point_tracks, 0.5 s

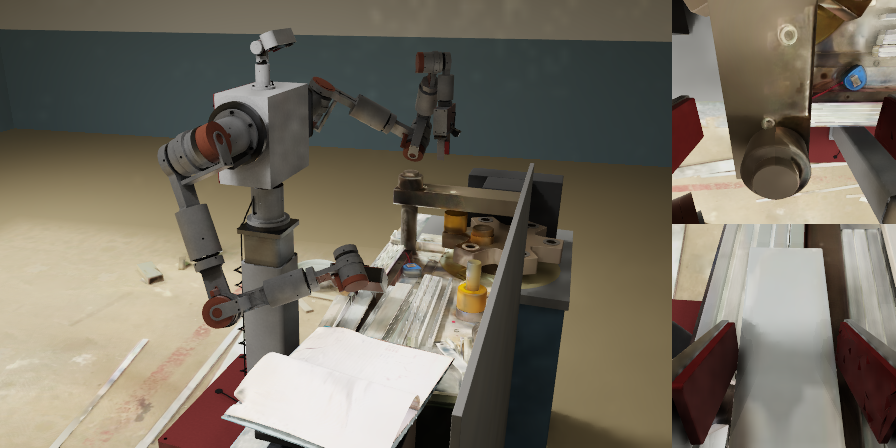R 86 198 1927, 21 42 88, 96 8 -26, 48. L 358 -235 2191, 2 95 31, -34 30 -89, 84. Camera 902, 0 -94 -34
0: (358.1, 277.4, 1.821)
1: (354.2, 290.3, 1.936)
2: (376.7, 292.8, 1.918)
10: (444.7, 117.4, 2.153)
11: (440.4, 156.7, 2.145)
12: (446.4, 150.3, 2.237)

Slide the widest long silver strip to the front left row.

0: (360.4, 271.9, 1.849)
1: (363.6, 285.7, 1.958)
2: (371.5, 286.6, 1.952)
10: (444.6, 117.4, 2.153)
11: (440.3, 156.6, 2.145)
12: (446.4, 150.2, 2.237)
